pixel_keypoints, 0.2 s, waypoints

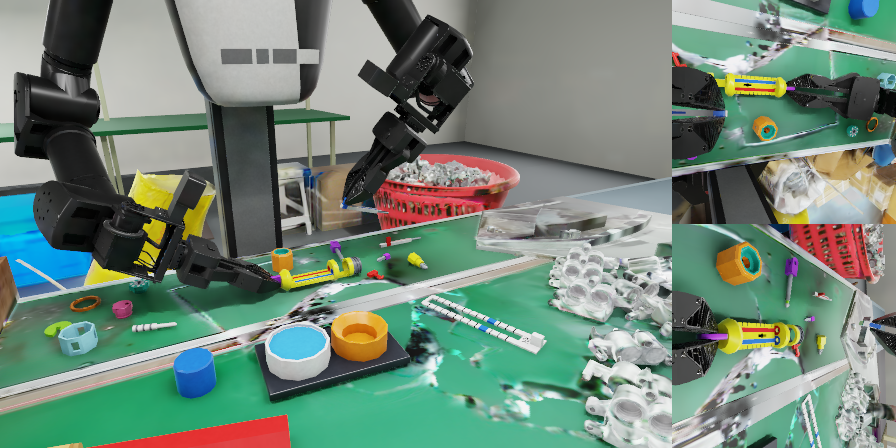R -111 105 724, 80 33 51, 41 32 -85, 6. L 24 -47 742, -61 74 29, -36 -59 73, 5. Camera 366, -2 -94 -34

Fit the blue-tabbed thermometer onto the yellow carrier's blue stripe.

R374560500436584497440592504 L540384470495458471499467476
